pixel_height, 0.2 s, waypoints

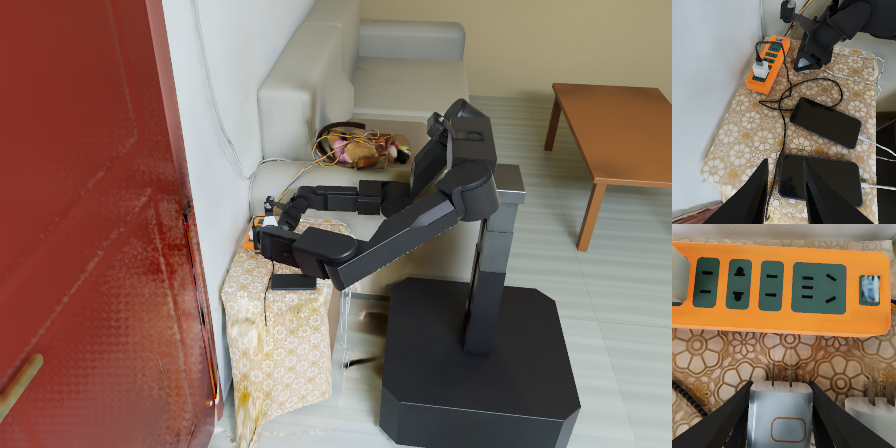R -195 1223 1749, -49 87 8, 14 -1 99, 42. L -198 1054 1458, -10 62 78, 99 1 13, 26. Camera 1239, 0 56 83, 100 0 0

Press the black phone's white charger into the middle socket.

R282230019500500501485 L271239185500500500501
